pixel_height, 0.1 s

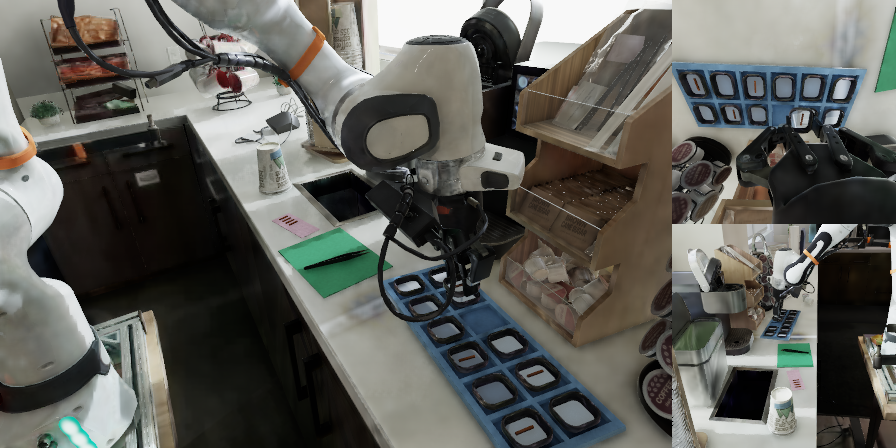R 153 402 518, 15 99 2, -32 2 95, 41. Camera 468, -4 49 87, 100 9 0

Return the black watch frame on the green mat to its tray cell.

R478292053501500504460
